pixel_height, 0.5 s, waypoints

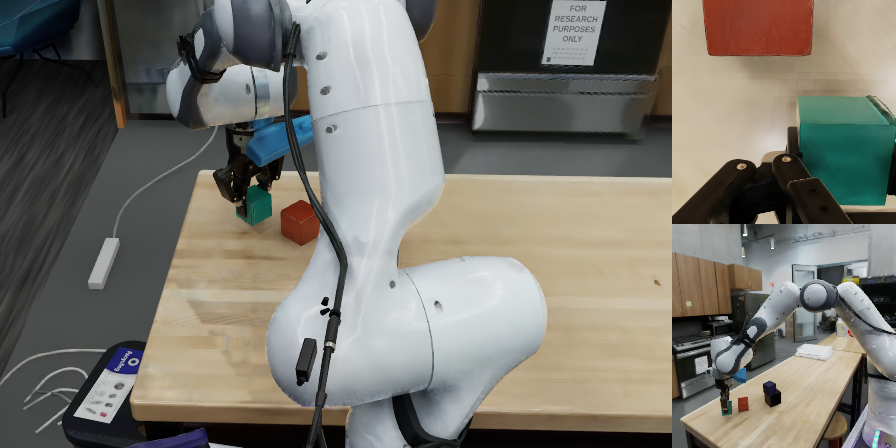R -141 799 1169, 0 100 0, -71 -1 -71, 45. Camera 844, 0 58 81, 100 0 0

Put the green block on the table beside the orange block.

R254206040500500499461
